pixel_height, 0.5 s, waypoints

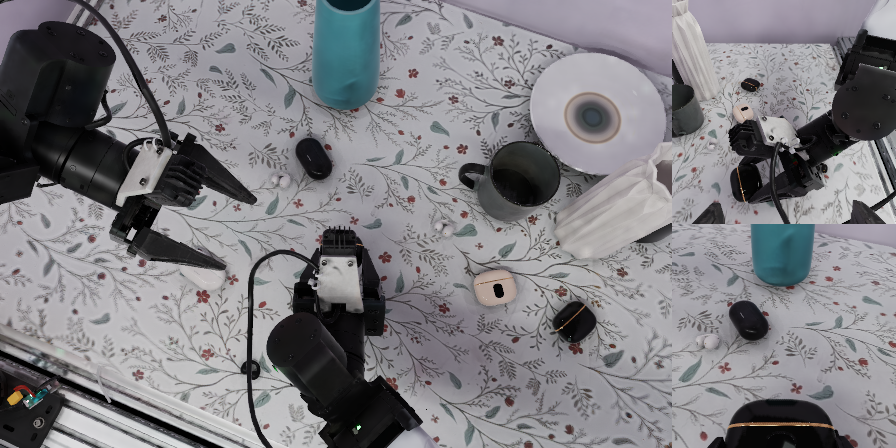R 8 670 145, 4 46 89, 100 -3 -2, 54. L -100 499 136, 86 38 -35, -38 -1 -93, 65. Camera 757, 0 96 27, 100 0 0

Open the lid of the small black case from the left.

R332260164507443506496 L228229258500500500501
